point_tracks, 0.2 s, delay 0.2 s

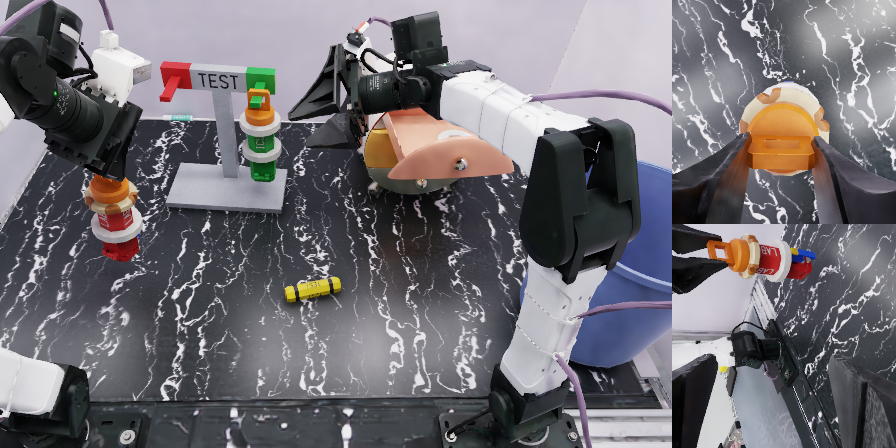R -45 -151 735, -96 8 28, 29 32 90, 70. L -318 -85 683, 9 11 99, 90 42 -13, 38. Camera 708, 6 -69 -72
0: (385.2, 112.4, 0.702)
1: (295.6, 107.4, 0.694)
2: (316.0, 137.7, 0.775)
10: (51.2, 138.8, 0.564)
11: (125.9, 171.4, 0.680)
12: (91.1, 154.8, 0.687)

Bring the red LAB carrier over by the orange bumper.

0: (383.8, 113.7, 0.699)
1: (294.1, 110.2, 0.698)
2: (315.5, 164.7, 0.744)
10: (125.1, 116.6, 0.541)
11: (189.5, 150.6, 0.656)
12: (166.7, 126.8, 0.662)
